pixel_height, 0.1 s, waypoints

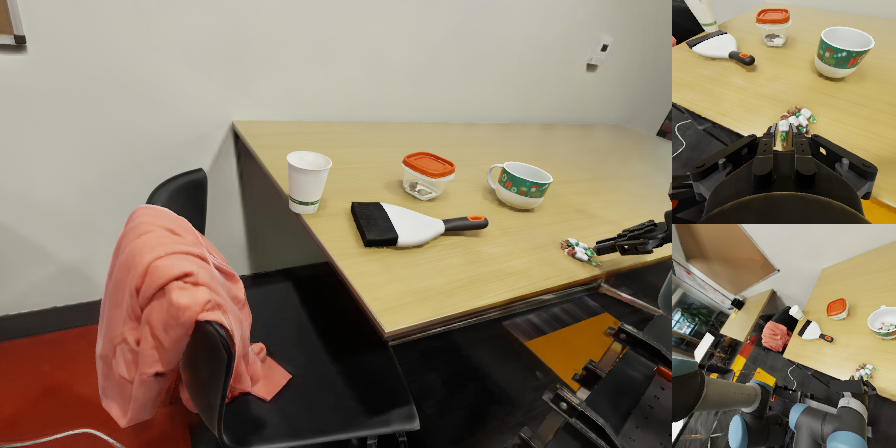R 614 369 678, -53 72 45, 65 -1 76, 21. Camera 421, 8 51 86, 99 -16 0

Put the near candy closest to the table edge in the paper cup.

R601256028501499501500
